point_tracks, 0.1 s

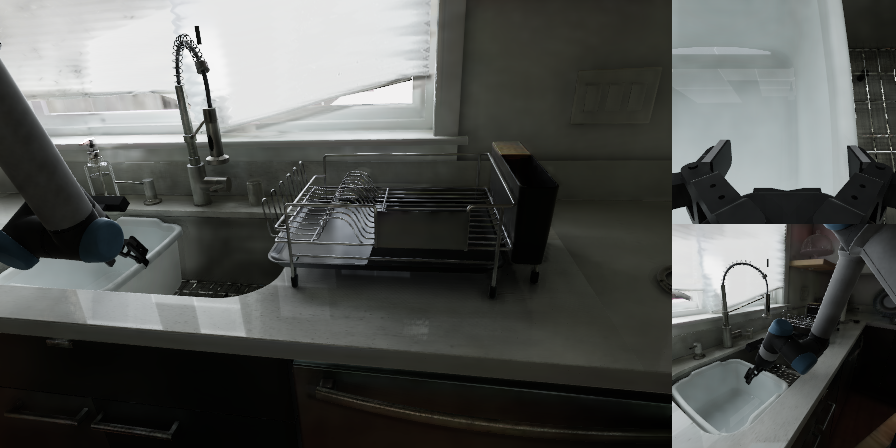R -497 94 1014, 15 62 77, 98 2 -22, 85. Camera 660, -6 -91 -40
0: (98.8, 233.2, 0.921)
1: (109.3, 262.4, 1.025)
2: (147.5, 264.4, 1.002)

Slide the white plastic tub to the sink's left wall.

0: (95.7, 232.9, 0.923)
1: (106.2, 262.1, 1.027)
2: (144.4, 264.2, 1.005)
